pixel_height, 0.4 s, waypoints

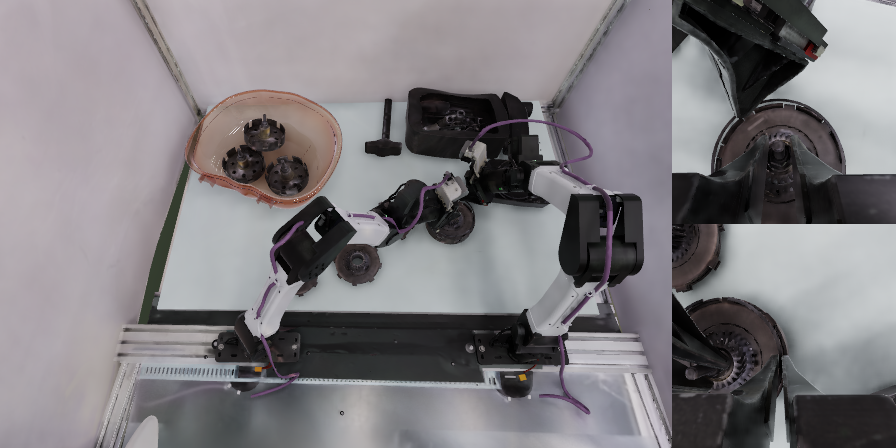R 284 879 536, -68 65 35, 52 8 85, 4. L 257 871 487, 90 27 34, 35 0 -94, 18. Camera 950, -5 88 46, 100 6 0

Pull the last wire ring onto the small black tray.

R460185096511497505496 L453208078500497501482
